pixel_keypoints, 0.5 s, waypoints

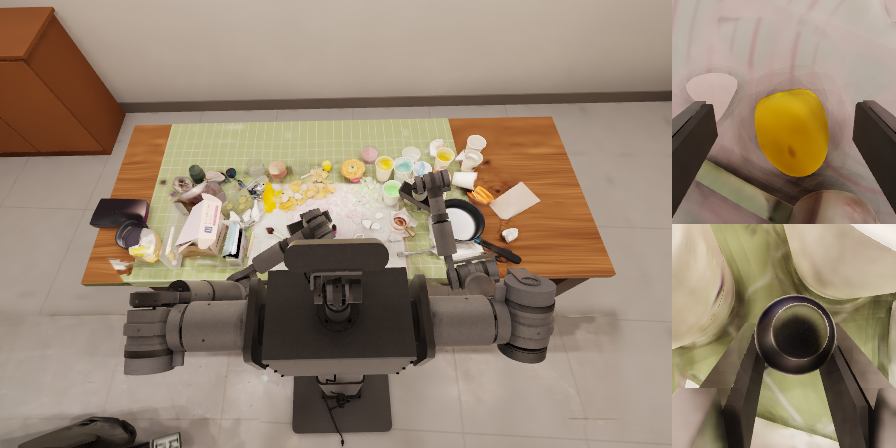R 334 -75 1407, 24 17 96, 82 50 -29, 19. L -109 25 1348, -13 17 98, 92 -36 19, 53. Camera 1255, -2 -47 -88

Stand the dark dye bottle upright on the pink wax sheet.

R583459481580467481587472484 L472496476481499478461510477
